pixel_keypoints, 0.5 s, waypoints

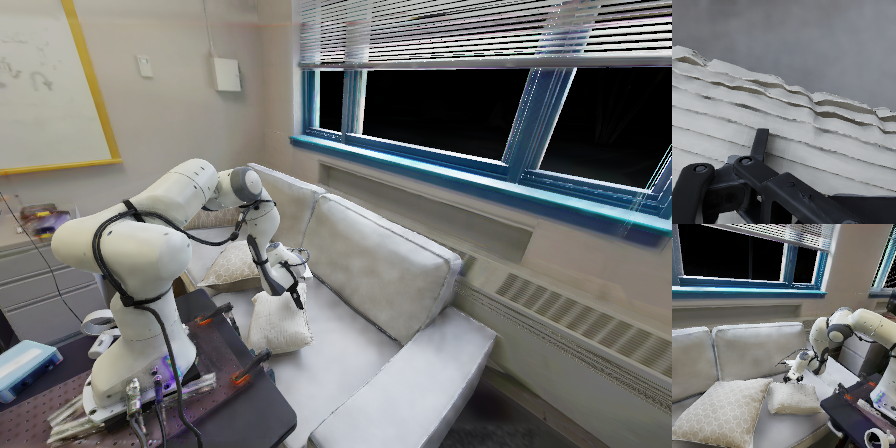R -171 365 1246, 25 80 55, 37 44 -82, 85. Camera 998, 4 -90 -44

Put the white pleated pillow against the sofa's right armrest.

R451600486457616486462639483
